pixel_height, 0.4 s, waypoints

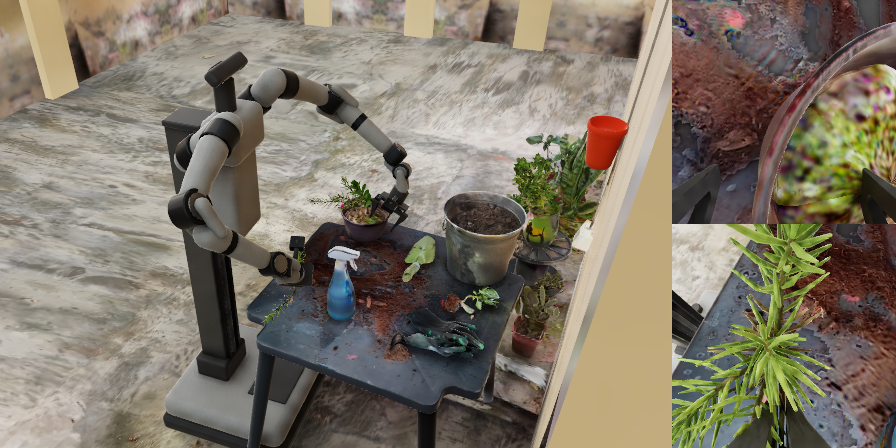R -116 1202 1471, 2 73 68, 100 4 -6, 5. L 157 1219 1791, -46 87 -17, -84 -36 40, 81. Camera 1299, 0 56 83, 100 0 0

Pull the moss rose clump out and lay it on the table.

R296291040504497501497 L381224072502500500499
